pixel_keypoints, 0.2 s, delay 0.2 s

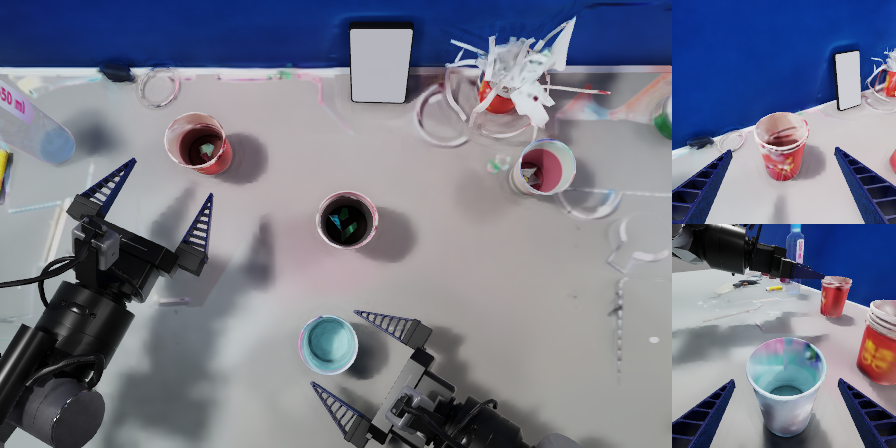R 4 159 779, -83 -48 27, 52 -85 9, 103. L -202 -50 752, 41 -86 30, 91 41 -5, 103. Camera 857, -1 -11 -99

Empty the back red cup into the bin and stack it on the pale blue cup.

R652786473538765474594635476 L285569500
